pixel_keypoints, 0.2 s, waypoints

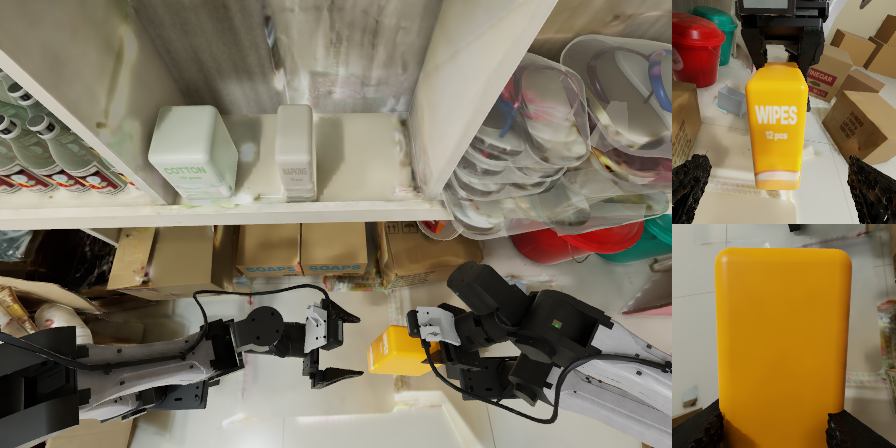R 167 235 566, -55 53 64, 0 -77 64, 42. L 34 223 550, 96 17 21, 0 77 -63, 93. Camera 1038, 1 -40 -92

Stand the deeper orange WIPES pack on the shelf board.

R641656500589693524587677477 L463672511529731504525632508
